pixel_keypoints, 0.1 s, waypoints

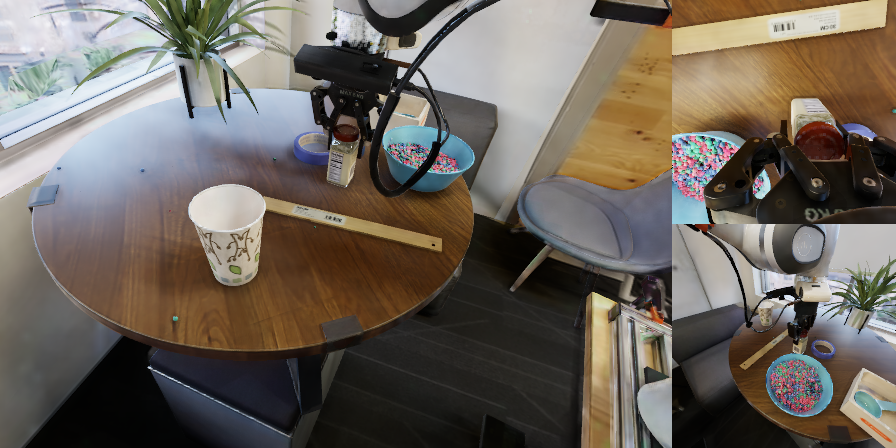R 18 -135 632, -9 74 66, -93 -31 21, 52. Camera 390, 10 -74 -66

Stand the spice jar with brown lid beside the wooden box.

R516286508514390515502385499
